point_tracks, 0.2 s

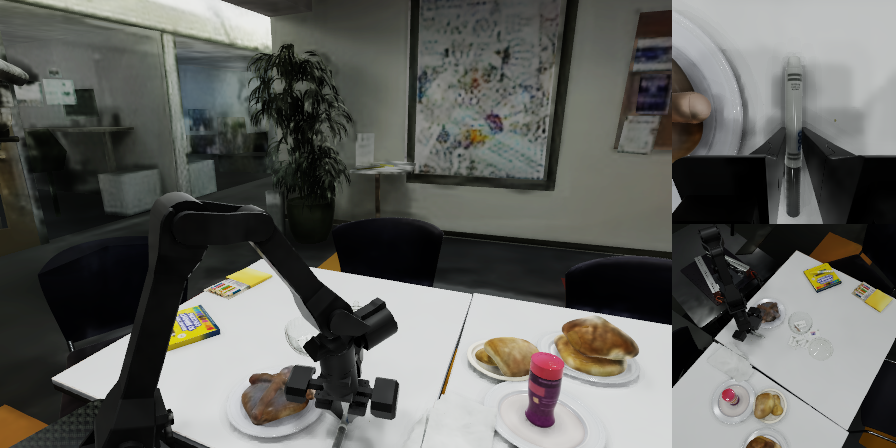R 16 339 710, 9 85 52, 96 5 -26, 11. Camera 538, -2 -96 -28
0: (338.9, 371.7, 0.648)
1: (336.5, 414.7, 0.714)
2: (353.7, 417.9, 0.706)

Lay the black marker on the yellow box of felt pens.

0: (339.0, 371.6, 0.648)
1: (338.9, 415.2, 0.713)
2: (351.7, 417.5, 0.707)
